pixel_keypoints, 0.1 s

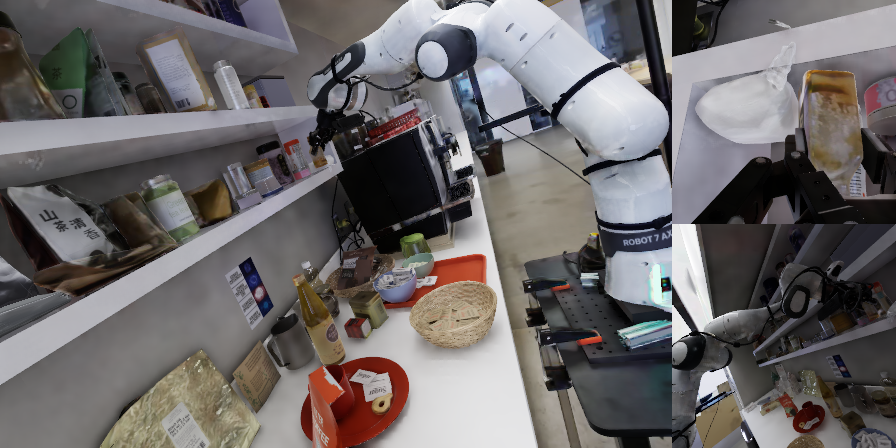R -67 -270 1264, -28 70 66, -59 42 -69, 42. Camera 552, -37 -91 -20

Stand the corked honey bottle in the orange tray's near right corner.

R499339472491383462487385483
